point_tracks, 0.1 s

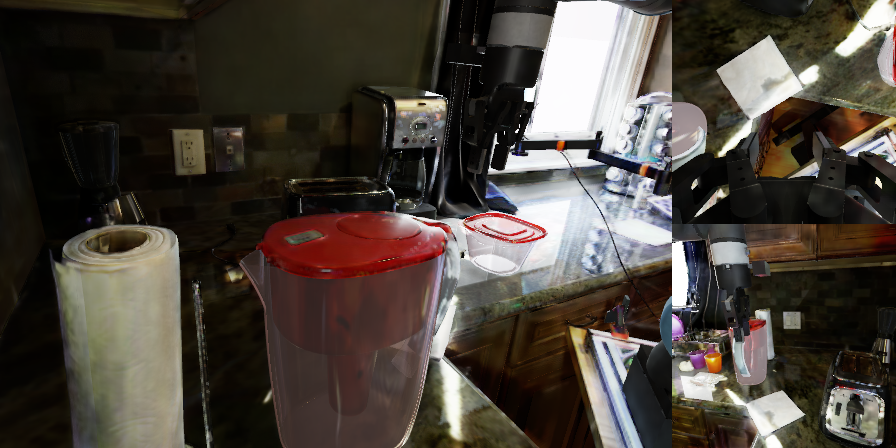R 228 -95 606, -9 92 37, 81 -15 57, 49. Camera 416, 4 -93 -36
0: (508.2, 75.8, 0.562)
1: (474.2, 162.2, 0.586)
2: (501.5, 159.3, 0.626)

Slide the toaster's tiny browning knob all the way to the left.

0: (499.6, 93.2, 0.622)
1: (468.7, 168.5, 0.654)
2: (478.9, 167.0, 0.682)
